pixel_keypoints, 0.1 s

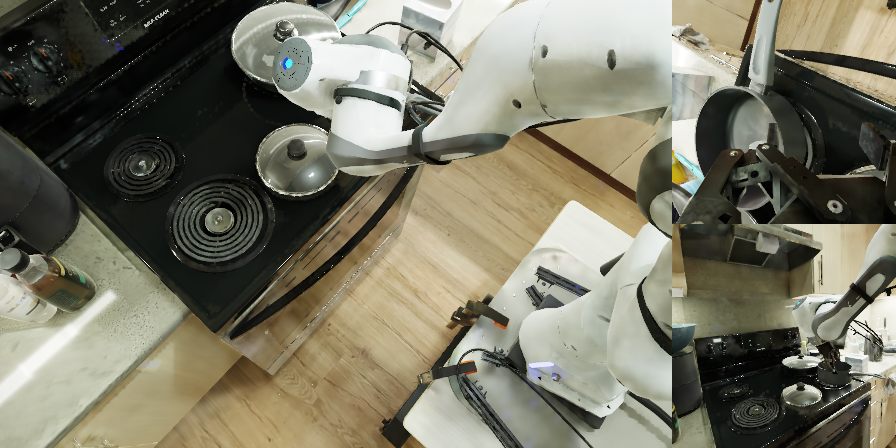R 80 -218 881, 41 -3 91, -24 96 14, 72. Camera 866, 0 -41 -91

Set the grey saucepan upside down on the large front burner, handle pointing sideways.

R552351486579310469564383495
